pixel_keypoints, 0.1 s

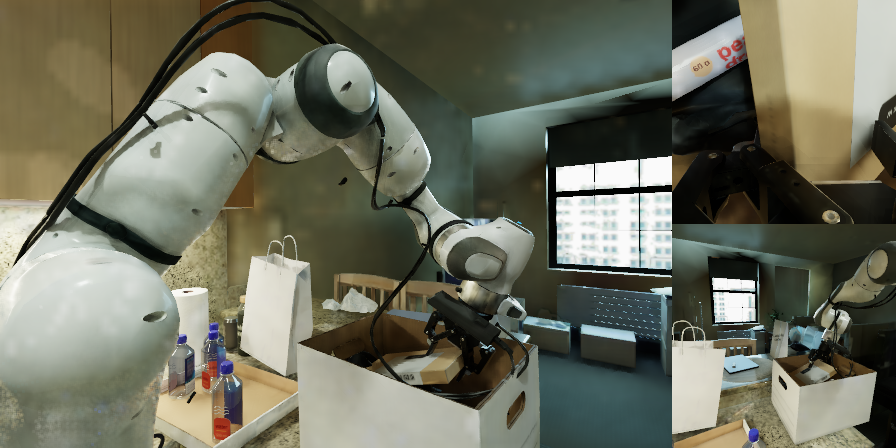R 238 314 743, -32 90 30, -65 -44 62, 75. Camera 510, -1 -100 0

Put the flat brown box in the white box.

R630653489633748475590699490
